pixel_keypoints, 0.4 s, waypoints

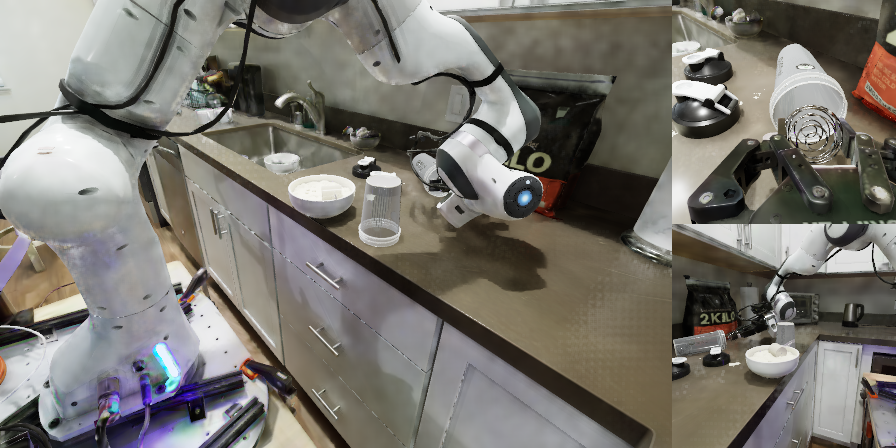R 287 -108 849, -3 -20 98, 100 -2 3, 51. Camera 380, 1 -87 -49

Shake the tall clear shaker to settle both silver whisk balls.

R629444501604438501615437500
